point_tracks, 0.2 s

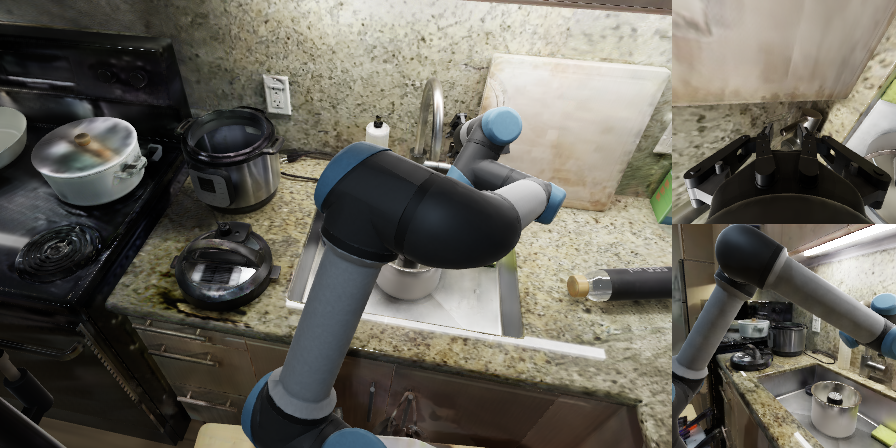R 302 -206 1170, -10 -4 99, 8 100 5, 39. Camera 849, -1 -69 -72
0: (469.8, 138.1, 1.050)
1: (451.0, 133.7, 1.168)
2: (452.6, 156.4, 1.171)

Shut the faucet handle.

0: (478.7, 139.6, 1.005)
1: (458.2, 134.6, 1.123)
2: (459.9, 158.1, 1.126)
